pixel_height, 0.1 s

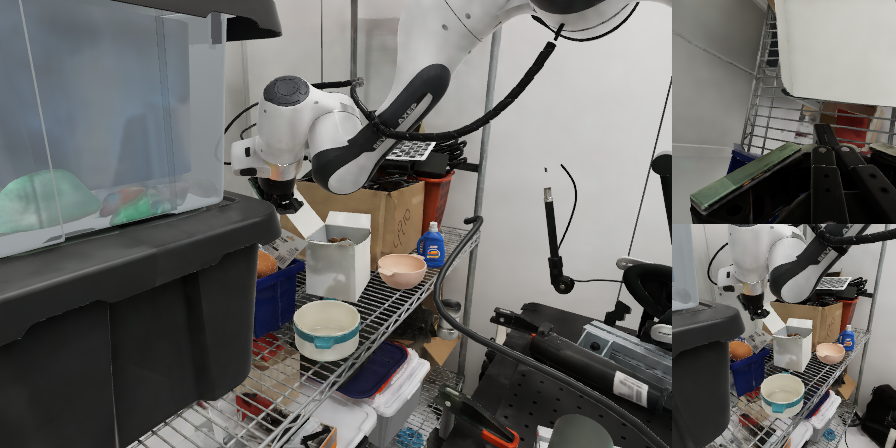R -141 247 868, -19 74 64, 80 49 -33, 0. Camera 453, 0 30 95, 100 0 0

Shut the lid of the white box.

R274216186500500500500
